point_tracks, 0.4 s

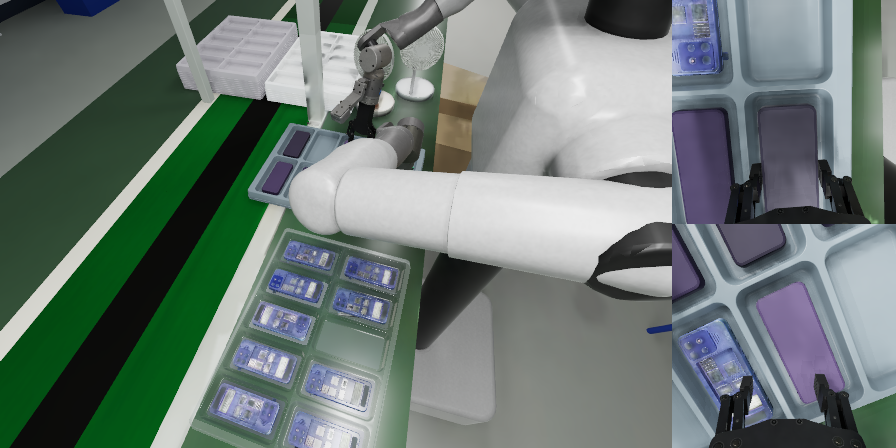R 74 -256 991, -13 71 69, -75 -52 40, 59. L 163 -77 878, 7 37 93, 96 23 -16, 54. Camera 714, 0 -58 -81
0: (366.4, 107.5, 0.908)
1: (368.9, 149.2, 0.975)
2: (349.5, 138.8, 1.006)
10: (398.5, 175.1, 0.767)
11: (406.5, 199.8, 0.872)
12: (380.8, 194.1, 0.884)

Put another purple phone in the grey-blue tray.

0: (366.4, 107.4, 0.908)
1: (368.9, 149.2, 0.975)
2: (349.4, 138.7, 1.006)
10: (397.9, 179.5, 0.779)
11: (399.9, 201.9, 0.887)
12: (386.5, 199.0, 0.894)
